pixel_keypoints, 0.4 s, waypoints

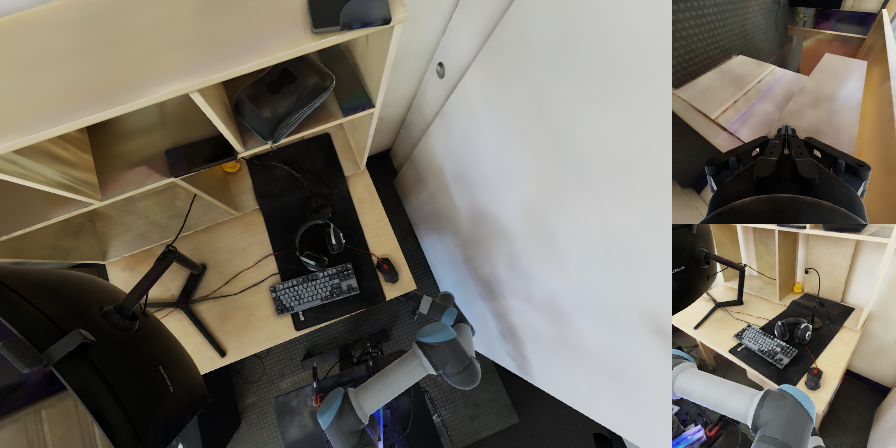R 258 312 1293, -85 -32 42, -46 4 -89, 1. Camera 1178, 0 -16 -99

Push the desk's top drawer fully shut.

R569587512546572508546572515
